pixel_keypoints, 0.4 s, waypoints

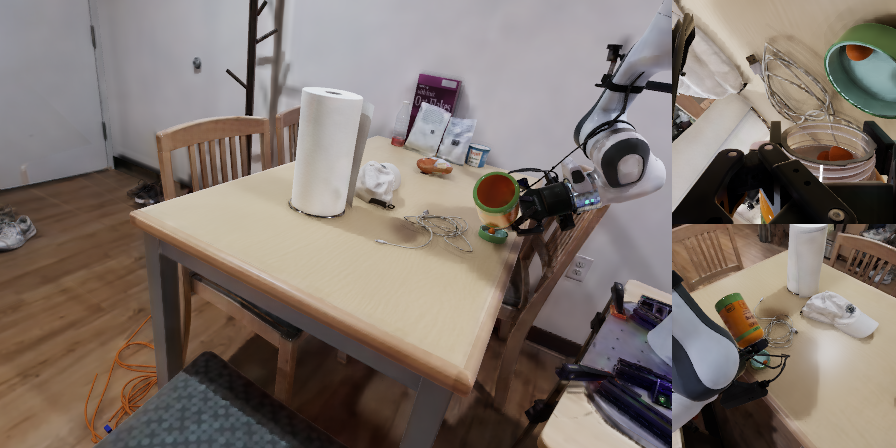R 391 -20 967, -91 26 33, 15 93 -34, 62. Camera 408, 14 -89 -43

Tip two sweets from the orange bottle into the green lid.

R721443458665452439669476480
